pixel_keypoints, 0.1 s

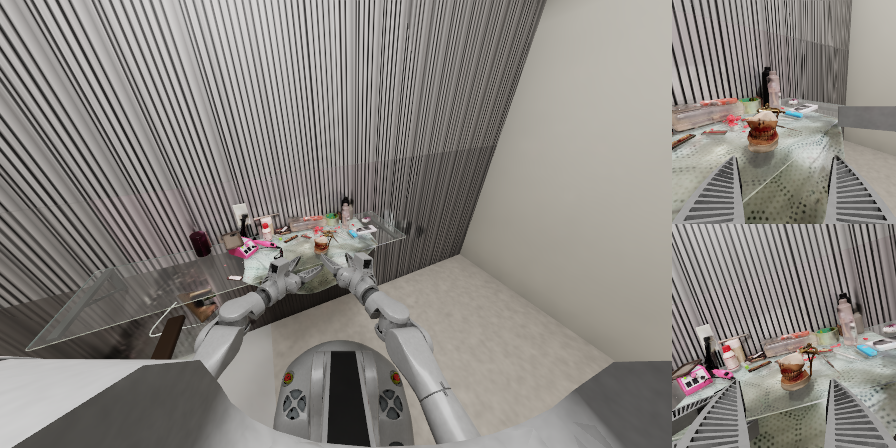R -4 129 747, -42 -32 85, 89 3 46, 99. L -109 162 778, 47 -25 85, 88 24 -41, 104. Base. Camera 594, 0 -86 -50

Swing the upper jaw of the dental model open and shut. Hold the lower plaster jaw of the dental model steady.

R514573500484549496513547503 L455579500488567497461550503 B507507493
